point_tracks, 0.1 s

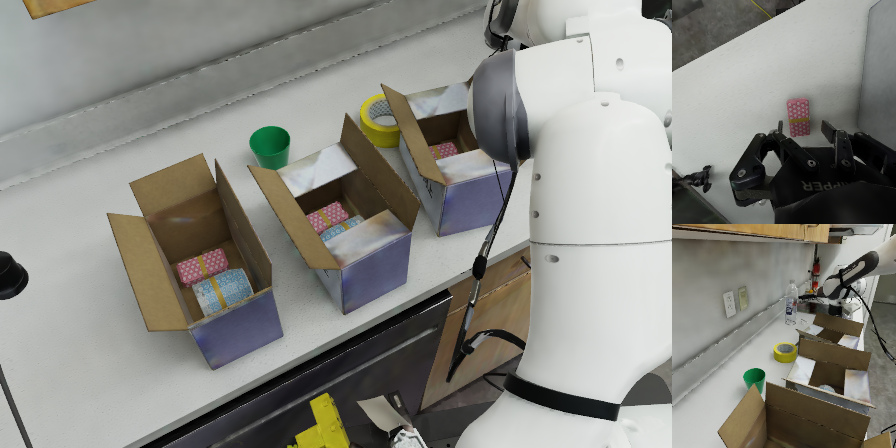R 393 -198 1130, 4 59 81, -99 11 -3, 70. Camera 1060, -4 -59 -81
0: (555.5, 72.1, 1.033)
1: (561.9, 119.3, 1.131)
2: (516.4, 124.0, 1.128)

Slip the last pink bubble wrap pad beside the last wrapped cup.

0: (555.2, 71.5, 1.032)
1: (561.5, 118.8, 1.130)
2: (516.2, 123.5, 1.128)
